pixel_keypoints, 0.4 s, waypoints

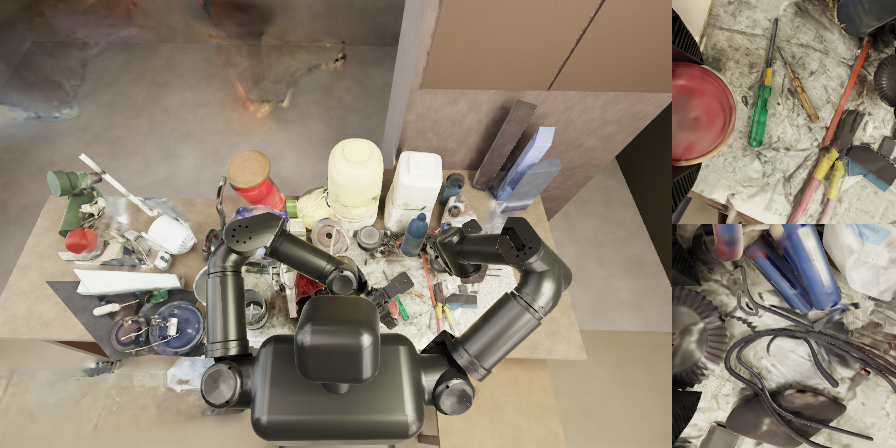R 373 132 1282, 23 36 90, 48 77 -43, 81. L 153 262 1129, 33 28 90, 50 76 -42, 77. Camera 1229, 0 -49 -87

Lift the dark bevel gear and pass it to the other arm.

R607541500599541498614572502 L539626515556647516542613510
